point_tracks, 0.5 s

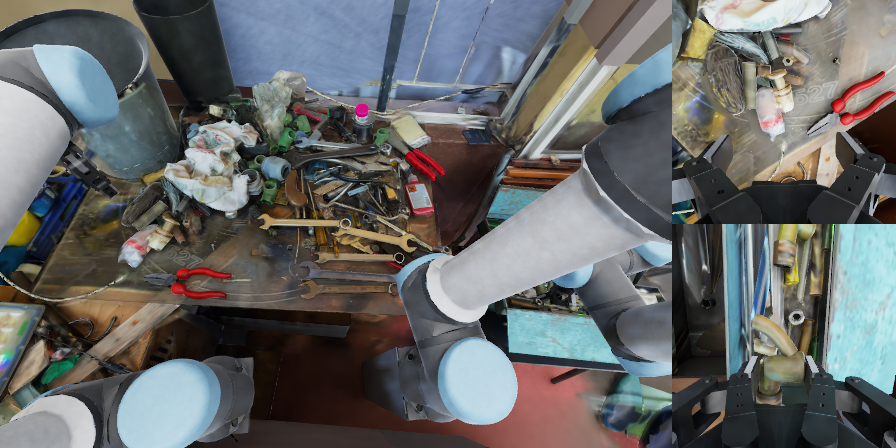R 542 167 748, -3 47 88, -6 88 -47, 37. L -447 -81 534, -3 48 88, 79 54 -27, 85. Camera 706, 3 -48 -88
0: (577.8, 273.0, 0.643)
1: (539.2, 277.2, 0.762)
2: (545.2, 298.4, 0.735)
10: (41.3, 132.0, 0.428)
11: (114.1, 195.1, 0.520)
12: (82.2, 166.9, 0.548)

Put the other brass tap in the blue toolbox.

0: (567.6, 276.8, 0.669)
1: (533.5, 286.8, 0.779)
2: (535.5, 294.1, 0.770)
10: (41.3, 132.1, 0.428)
11: (114.1, 195.1, 0.520)
12: (82.2, 166.9, 0.548)
